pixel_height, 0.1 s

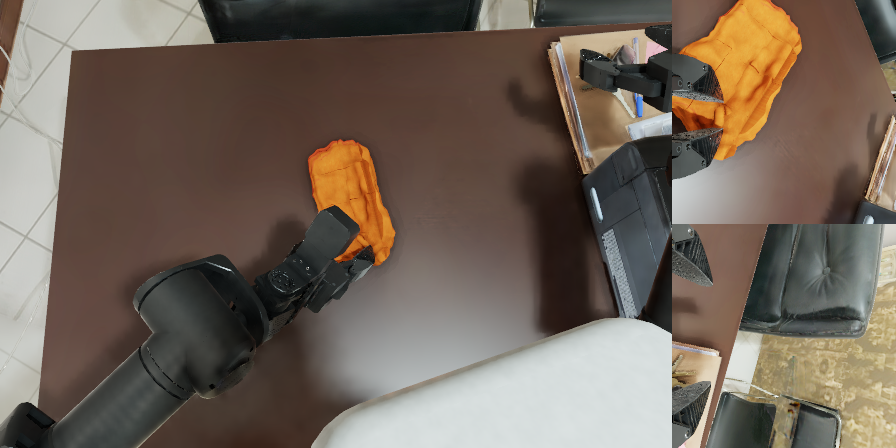R 374 647 465, -25 58 77, 94 -4 33, 92. L 36 824 226, 49 70 52, 72 0 -69, 25. Camera 852, 0 95 30, 100 0 0

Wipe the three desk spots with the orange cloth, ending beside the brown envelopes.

L382254028499504500475
